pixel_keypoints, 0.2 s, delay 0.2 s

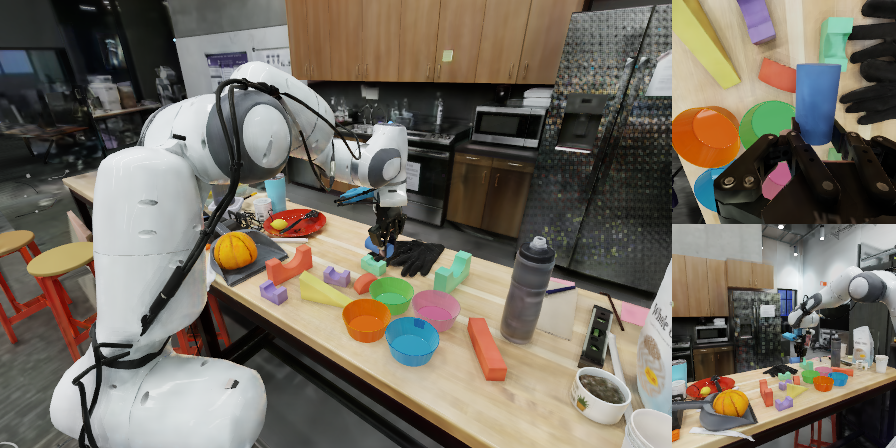R 143 71 922, 5 88 47, 71 -36 60, 37. Camera 611, -4 -90 -44

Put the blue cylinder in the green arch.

R576479501572540510575536486
